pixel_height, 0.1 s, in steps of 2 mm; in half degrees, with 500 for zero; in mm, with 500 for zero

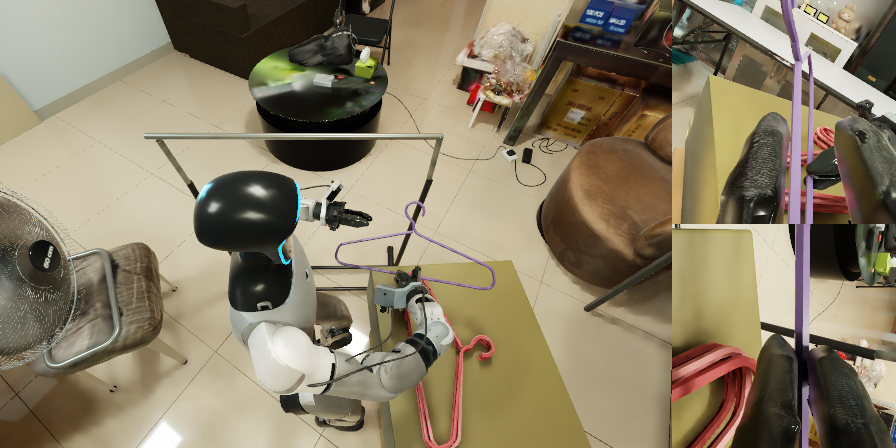R 164 751 375, -15 56 81, 1 -82 57, 6. L 76 657 480, 96 -5 -28, -27 -47 -84, 21. Camera 1584, 0 81 58, 100 0 0

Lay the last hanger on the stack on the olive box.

R405281418493522516494 L364218463500500500501
